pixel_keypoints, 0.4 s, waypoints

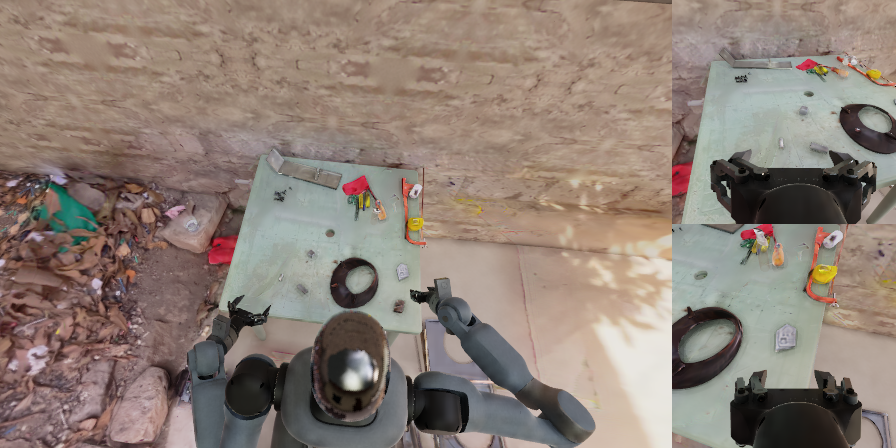R 314 247 1362, -12 -6 99, 98 -13 12, 65. L -278 271 1283, 31 -37 88, 93 31 -20, 103. Camera 1430, 2 -51 -86

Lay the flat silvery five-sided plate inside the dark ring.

R577565593560572585577569583
